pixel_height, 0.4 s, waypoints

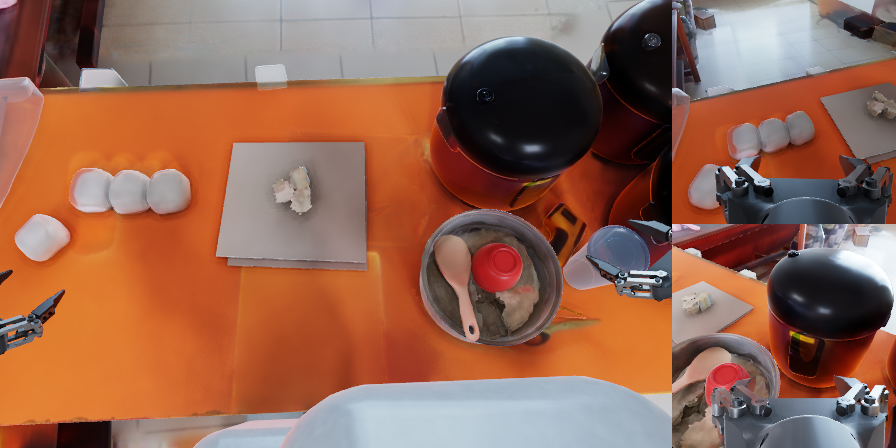R 415 726 219, -44 64 63, 79 -5 61, 89. L -439 721 153, 29 60 74, 94 -3 -34, 89. Camera 964, 0 95 32, 100 0 0

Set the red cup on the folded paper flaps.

R534245192486437482500
